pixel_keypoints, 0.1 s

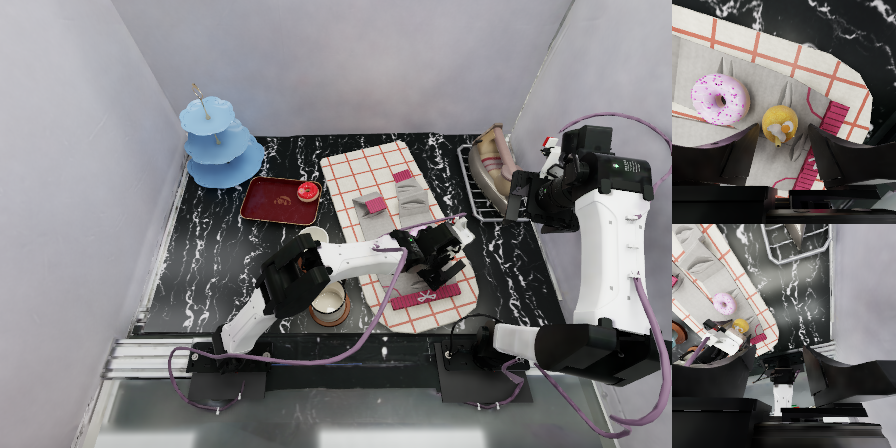R 408 -5 689, 12 13 98, 97 19 -14, 76. L 250 114 861, 54 11 83, 53 72 -44, 78. Camera 850, -3 -51 -86

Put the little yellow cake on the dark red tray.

R720483500664491501715503499 L578563504604580507581542502
